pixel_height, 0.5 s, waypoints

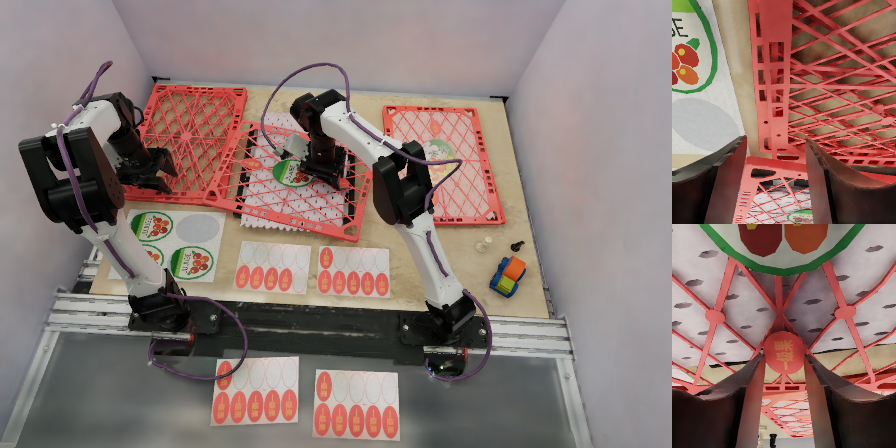R 21 804 546, 1 100 1, 25 -1 97, 32. L -411 796 526, 0 100 -1, 3 1 100, 48. Camera 867, 2 89 46, 100 -2 0

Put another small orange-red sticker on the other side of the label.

R337181061499501500490 L168181074500500499499
